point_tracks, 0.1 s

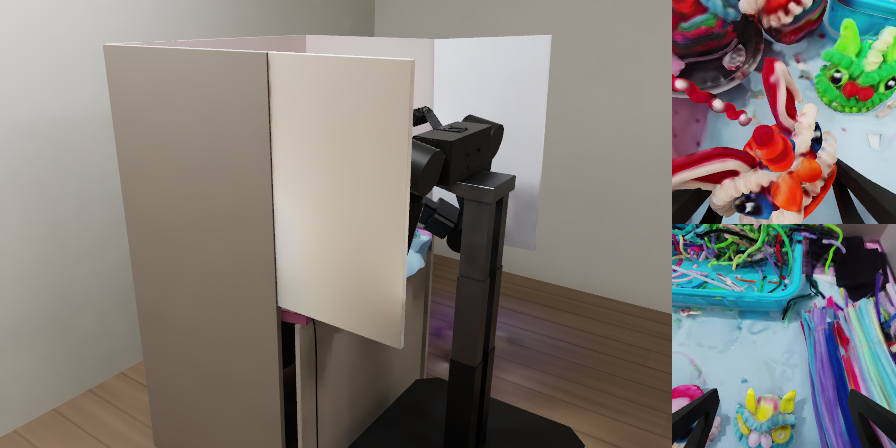R 62 -54 2086, -60 48 64, 58 -28 76, 98. L -140 109 1856, -58 66 48, 38 -31 87, 74. Camera 798, 0 -94 -34
0: (375.4, 191.0, 2.009)
1: (344.0, 213.1, 2.041)
2: (362.8, 204.3, 2.131)
10: (312.8, 233.9, 1.798)
11: (297.9, 253.4, 1.897)
12: (284.4, 264.1, 1.815)

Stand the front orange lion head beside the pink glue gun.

0: (375.5, 191.0, 2.010)
1: (343.9, 213.1, 2.040)
2: (362.9, 204.2, 2.132)
10: (309.6, 235.3, 1.795)
11: (296.9, 255.7, 1.895)
12: (282.4, 265.4, 1.819)
